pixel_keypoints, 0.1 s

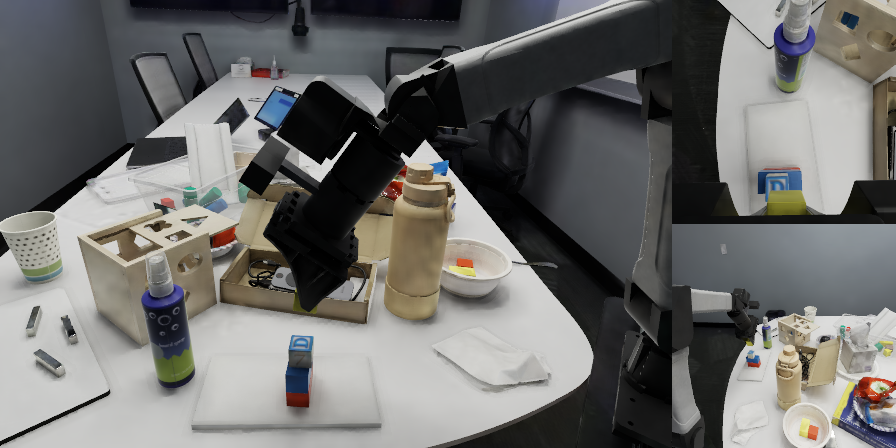R -29 85 502, -58 71 40, 6 -44 89, 27. Camera 458, 3 -90 -44

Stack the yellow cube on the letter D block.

R520524514466651519470620507
